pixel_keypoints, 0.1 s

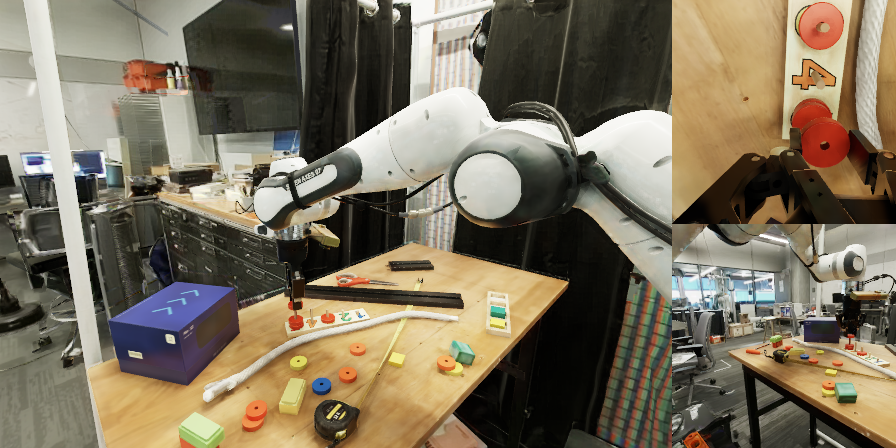R -98 191 818, 4 97 25, 29 23 -93, 35. Camera 470, -3 -97 -25

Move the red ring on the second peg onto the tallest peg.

R456548502458611494460622510
